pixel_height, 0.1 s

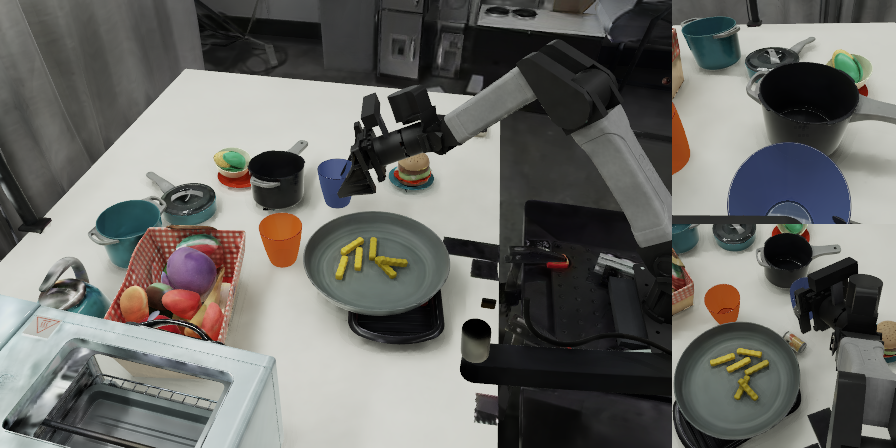R 14 680 947, -91 41 6, 9 5 99, 65. Camera 742, 0 64 77, 100 1 0

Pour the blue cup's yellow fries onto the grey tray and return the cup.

R343188053505499502489
